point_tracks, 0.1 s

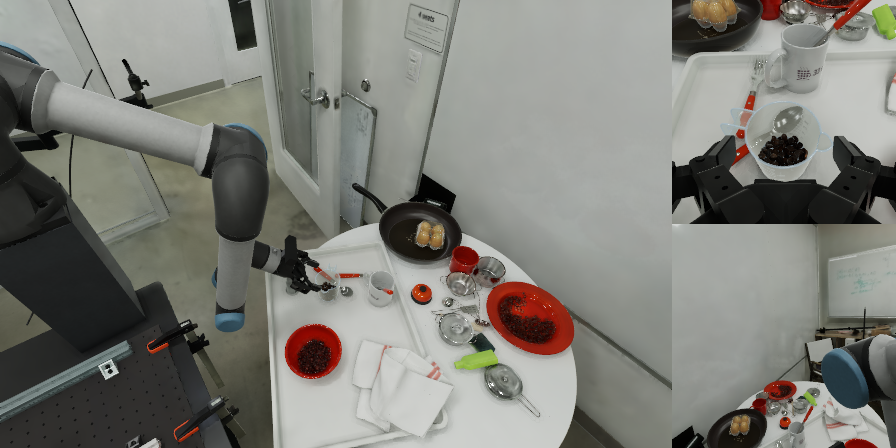R -58 167 1110, 78 37 51, 12 71 -70, 84. Camera 1019, 0 -70 -71
0: (285.5, 264.9, 1.049)
1: (316.4, 263.7, 1.146)
2: (319.1, 290.3, 1.073)

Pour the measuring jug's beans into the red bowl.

0: (286.6, 267.1, 1.058)
1: (317.2, 265.7, 1.155)
2: (320.0, 292.4, 1.082)
